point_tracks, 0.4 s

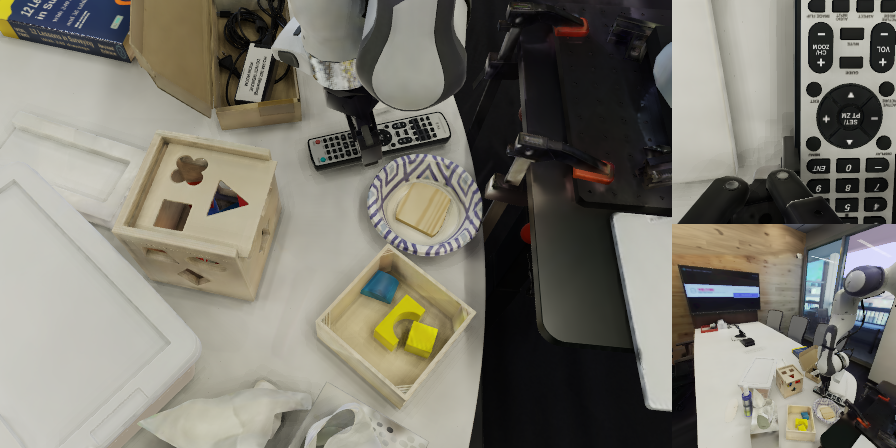R 43 -114 807, 18 44 88, 24 85 -47, 51. Camera 680, 0 -46 -89
0: (353.1, 90.3, 0.701)
1: (359.4, 125.6, 0.823)
2: (372.4, 164.3, 0.790)

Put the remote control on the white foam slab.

0: (352.9, 72.9, 0.678)
1: (360.5, 117.1, 0.796)
2: (371.4, 144.4, 0.772)
